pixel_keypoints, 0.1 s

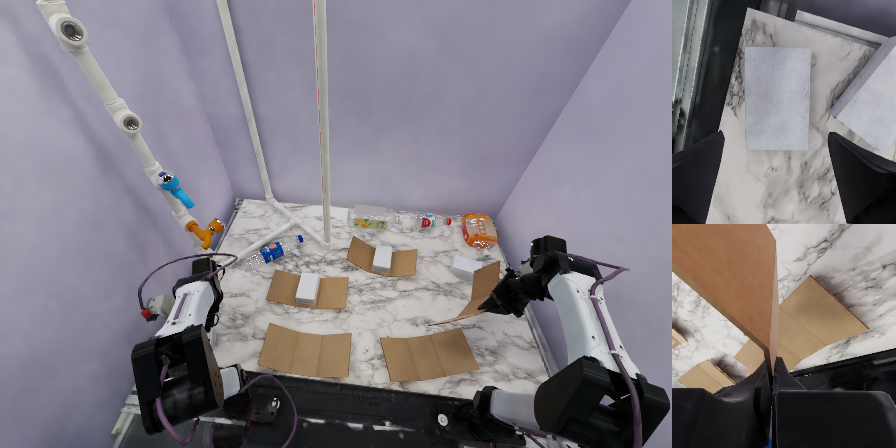R 393 217 722, -17 42 89, 66 72 -22, 3. L -390 302 769, -62 62 48, -19 -71 68, 86. Camera 851, 2 -69 -73

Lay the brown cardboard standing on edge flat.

R658607537626604540629612543 L380630500365631504359690496
